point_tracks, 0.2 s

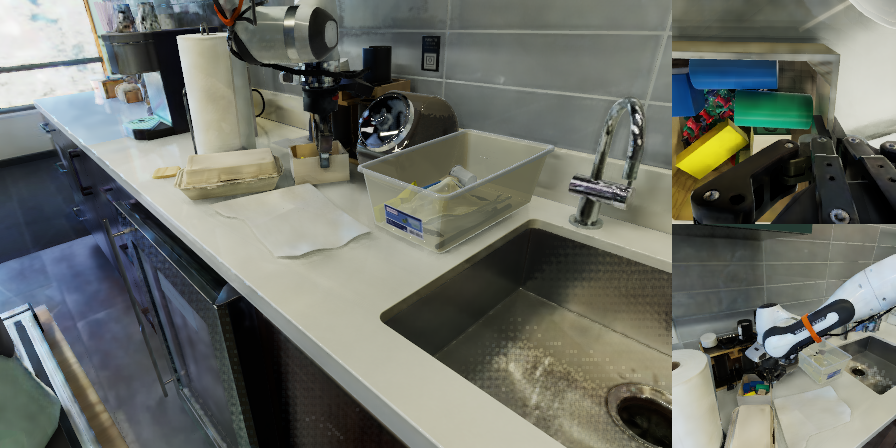R -26 -141 960, 5 89 45, 17 43 -88, 5. Camera 370, -5 -89 -46
0: (321.1, 108.1, 0.906)
1: (323.7, 160.1, 0.971)
2: (325.3, 163.5, 0.949)

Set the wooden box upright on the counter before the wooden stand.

0: (321.1, 108.1, 0.906)
1: (323.8, 160.5, 0.969)
2: (325.1, 163.1, 0.951)
